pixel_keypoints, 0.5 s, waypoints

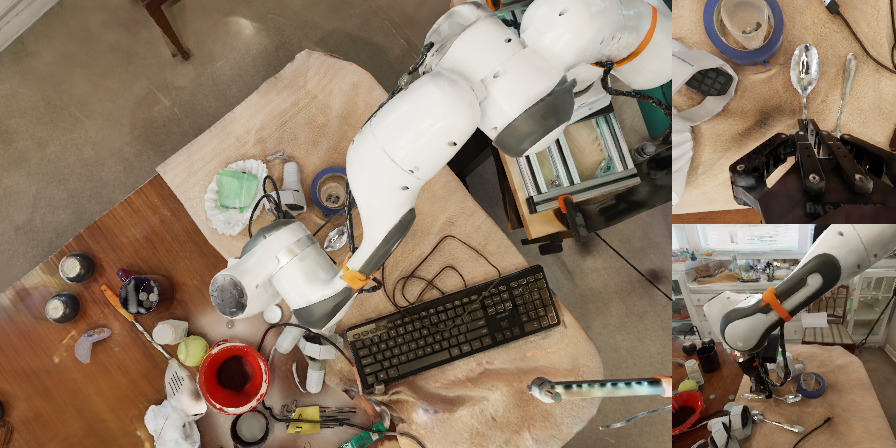R -59 82 1095, 29 -7 96, 66 74 -14, 10. Camera 1152, 0 -11 -99

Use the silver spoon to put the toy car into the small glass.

R449578524467555520473565522
